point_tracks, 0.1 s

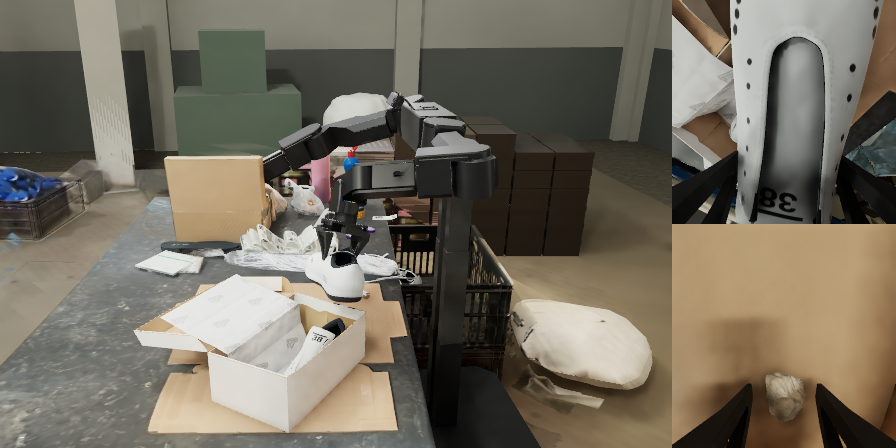R -366 6 2267, -10 93 36, 2 -36 93, 47. L 6 83 1473, -17 98 2, 90 15 40, 71. Camera 811, 0 -94 -34
0: (240.6, 195.6, 2.224)
1: (237.6, 228.9, 2.236)
2: (240.6, 222.6, 2.298)
10: (347.0, 209.8, 1.471)
11: (355.0, 260.4, 1.491)
12: (321.6, 255.6, 1.455)

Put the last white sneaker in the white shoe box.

0: (241.3, 198.1, 2.220)
1: (238.5, 231.6, 2.229)
2: (241.6, 225.0, 2.295)
10: (349.4, 211.7, 1.436)
11: (347.1, 262.6, 1.445)
12: (327.6, 258.3, 1.429)
